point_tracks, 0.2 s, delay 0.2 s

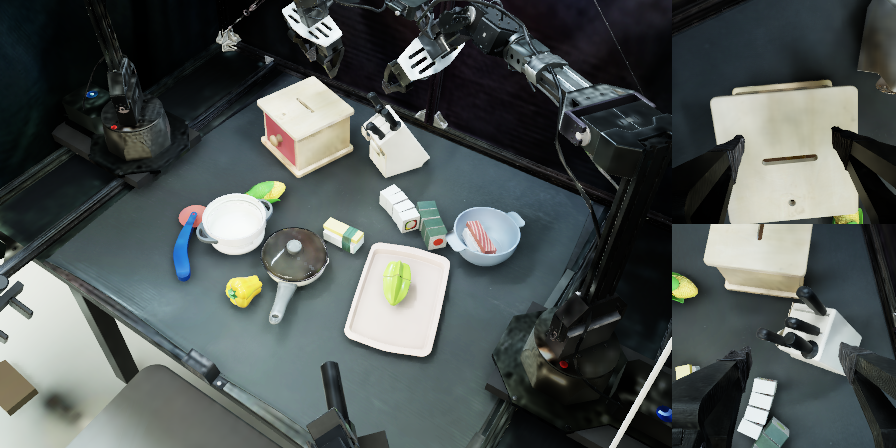R 112 -257 1115, -48 21 85, 68 -53 51, 60. L -27 -321 1258, 25 51 82, 57 61 -55, 60. Camera 915, 1 -67 -75
0: (441.1, 49.7, 1.013)
1: (384.4, 88.8, 1.095)
2: (412.7, 70.4, 1.136)
10: (305.1, 17.6, 1.159)
11: (333.9, 73.6, 1.236)
12: (311.5, 55.0, 1.280)

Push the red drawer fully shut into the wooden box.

done
